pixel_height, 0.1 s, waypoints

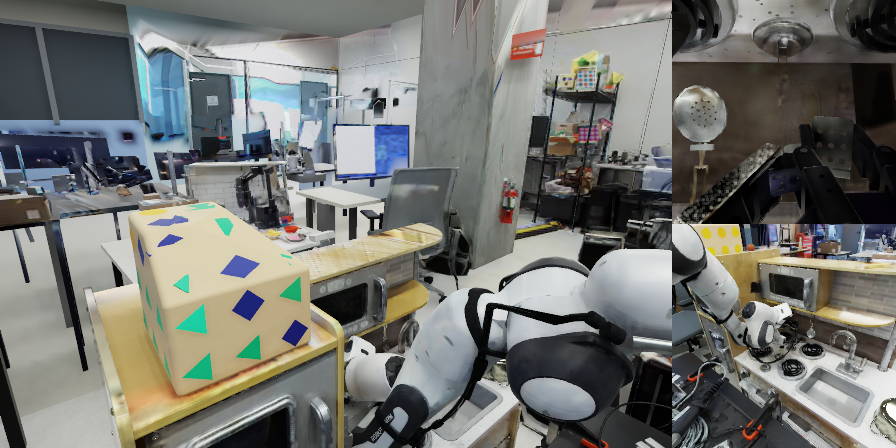R -60 638 796, -53 56 64, -77 0 -63, 28. Camera 737, 0 27 96, 100 0 0

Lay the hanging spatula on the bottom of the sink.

R317384102495495495472
